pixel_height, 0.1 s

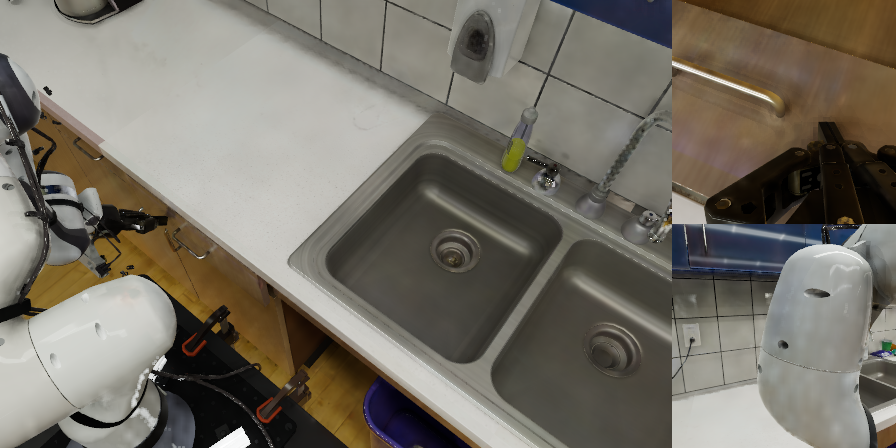R -412 1021 708, 69 59 43, -71 39 59, 0. Camera 1098, 0 83 56, 100 0 0

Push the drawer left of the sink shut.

R170217068496497498501
